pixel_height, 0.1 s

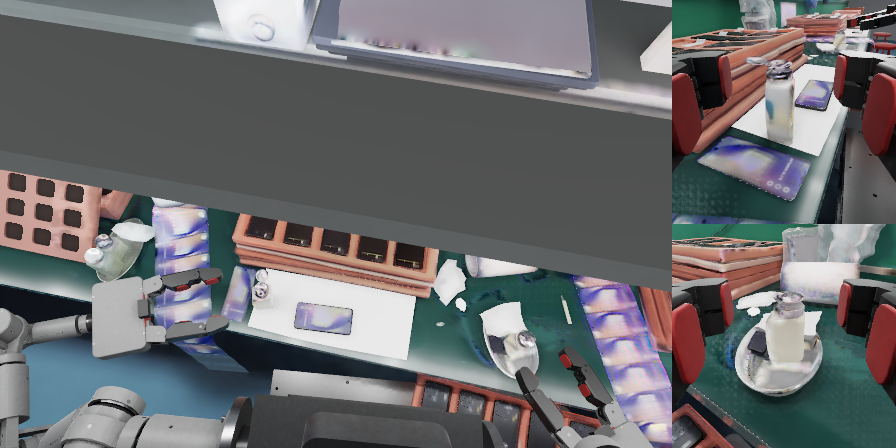R 531 1051 99, -37 17 91, 93 2 37, 106. L -278 1025 253, 96 13 23, 23 6 -97, 106. Camera 1171, 1 91 41, 100 -2 0

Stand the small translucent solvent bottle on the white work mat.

R542362109500500501500 L220299142500500500499
